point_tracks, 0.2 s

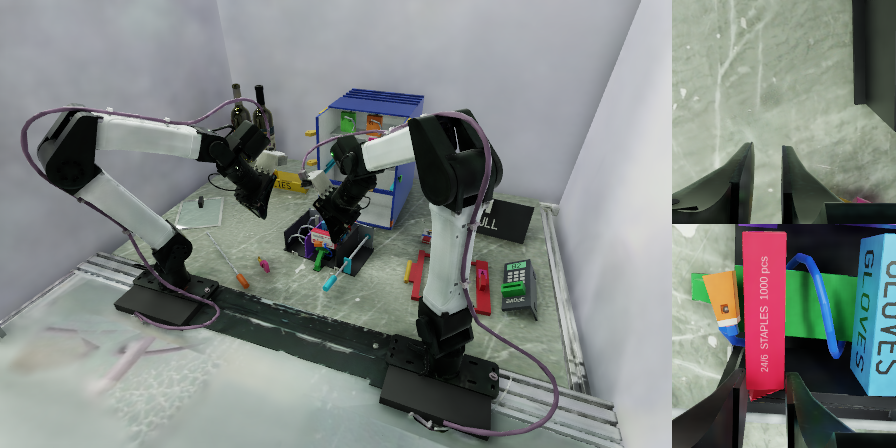R -1 27 898, -47 57 68, 44 -52 74, 15. L -193 -32 956, 32 40 86, 82 32 -46, 11. Camera 627, 0 -82 -58
0: (360.4, 205.4, 0.816)
1: (332.5, 238.6, 0.885)
2: (338.6, 231.0, 0.910)
10: (237.1, 189.7, 0.853)
11: (266.8, 213.6, 0.948)
12: (258.2, 210.0, 0.963)

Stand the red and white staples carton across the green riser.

0: (361.1, 206.1, 0.819)
1: (334.6, 237.6, 0.892)
2: (338.1, 233.3, 0.907)
10: (237.1, 189.6, 0.853)
11: (266.8, 213.5, 0.948)
12: (258.3, 209.9, 0.963)
